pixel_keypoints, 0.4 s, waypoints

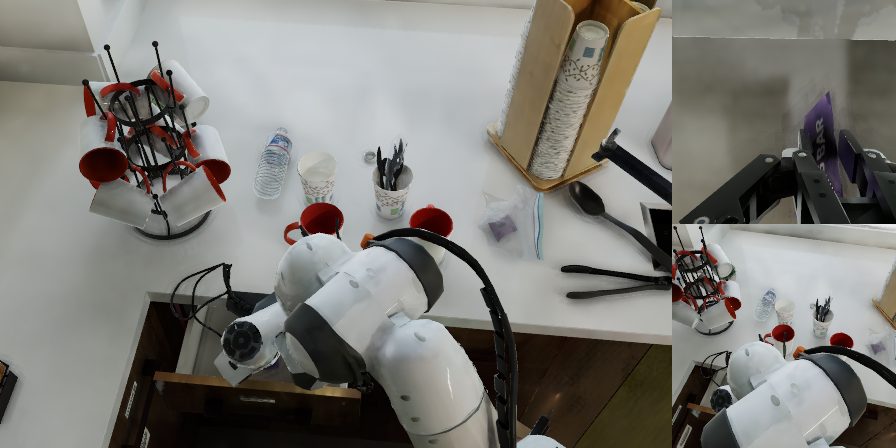R -136 270 1514, 6 22 97, 99 8 -8, 26. Camera 1245, 0 -60 -80

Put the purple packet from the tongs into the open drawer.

R428688512429689511442691512
